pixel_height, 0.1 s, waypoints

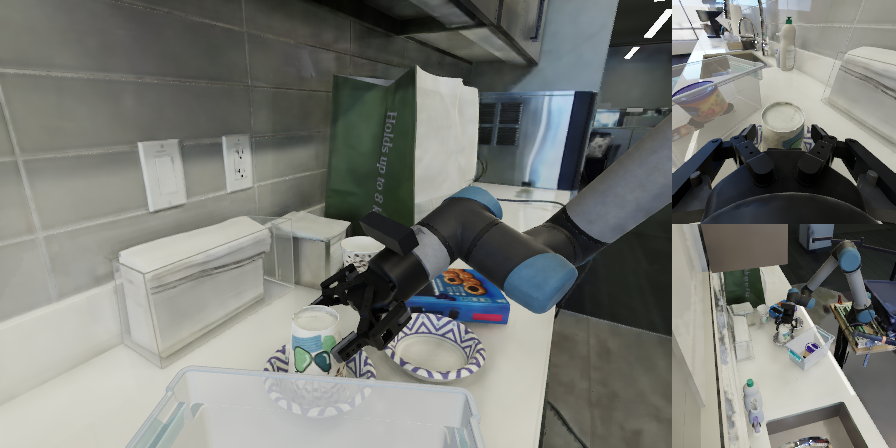R -18 277 392, -79 48 -39, -45 0 89, 85. Camera 365, 0 31 95, 100 0 0

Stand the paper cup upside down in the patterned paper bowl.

R330303127500500499501
